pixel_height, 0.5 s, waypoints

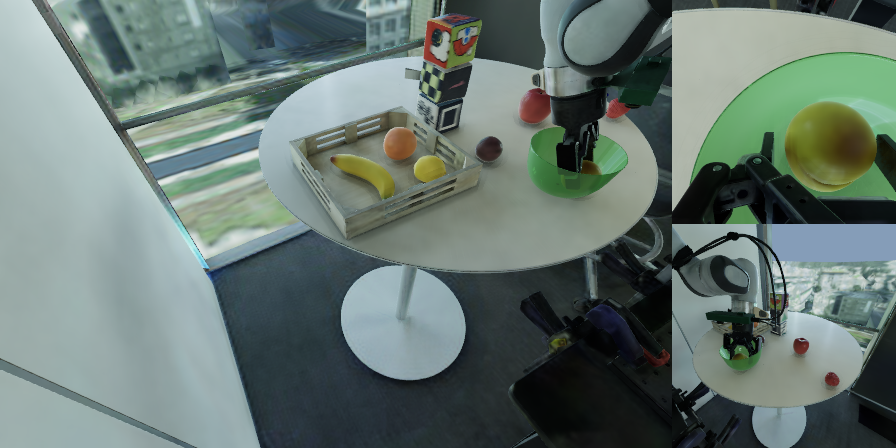R 431 414 481, 32 91 -26, -66 1 -75, 74. Camera 449, -5 73 68, 100 7 0

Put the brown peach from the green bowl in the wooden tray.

R579175036501500501501
